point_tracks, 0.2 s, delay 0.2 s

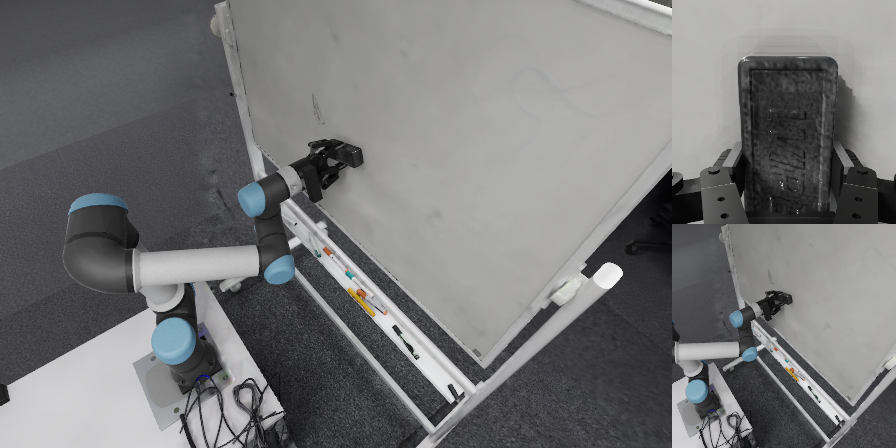R 14 -189 1073, 78 -47 41, 19 80 57, 46. Camera 1300, 0 -61 -79
0: (305.6, 173.0, 1.024)
1: (339.1, 143.5, 1.055)
2: (343.4, 165.2, 1.092)

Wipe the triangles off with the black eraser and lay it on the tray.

0: (296.0, 160.5, 1.025)
1: (331.0, 138.0, 1.067)
2: (332.9, 146.6, 1.082)
